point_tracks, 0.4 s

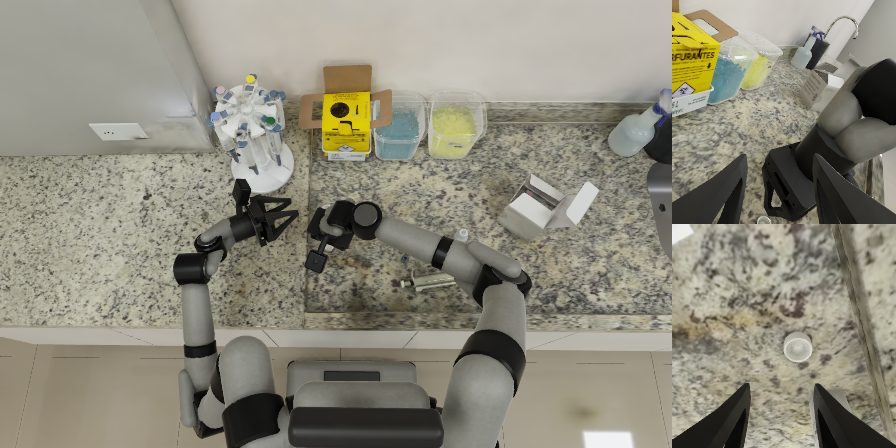R -5 37 1245, 3 33 94, -91 -37 16, 40. L -101 -34 1126, 90 -36 24, 42 59 -69, 43. Camera 1242, -1 -35 -94
0: (332.1, 222.6, 1.132)
1: (345.4, 244.1, 1.240)
2: (322.6, 234.6, 1.250)
10: (237.7, 228.1, 1.098)
11: (294.9, 216.7, 1.105)
12: (284.8, 200.4, 1.148)

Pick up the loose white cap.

0: (329.3, 223.0, 1.139)
1: (342.5, 244.6, 1.247)
2: (319.5, 234.7, 1.257)
10: (231.2, 232.5, 1.101)
11: (288.5, 222.8, 1.103)
12: (279.7, 205.9, 1.148)
